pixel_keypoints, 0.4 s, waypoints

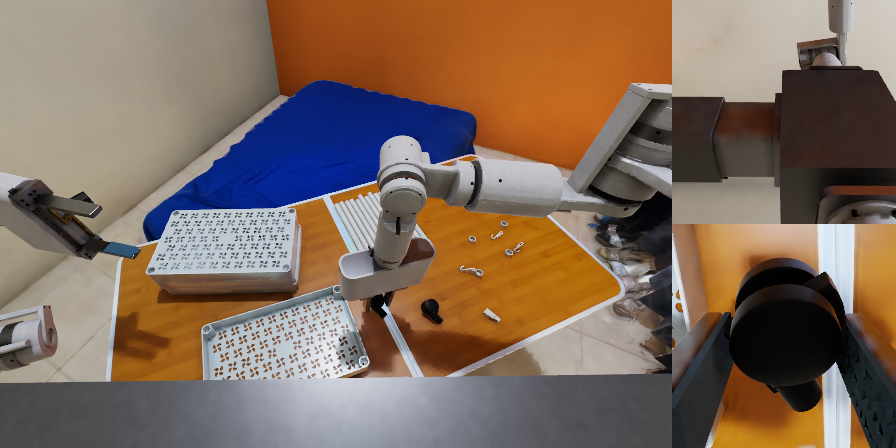R 86 167 615, 0 63 77, 96 -21 17, 38. L -341 14 441, 97 18 -14, 0 -63 -77, 93. Base. Camera 668, 0 -63 -77

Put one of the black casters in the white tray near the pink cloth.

R507632431495672439502663440 L212493500252474495298546504 B500500499
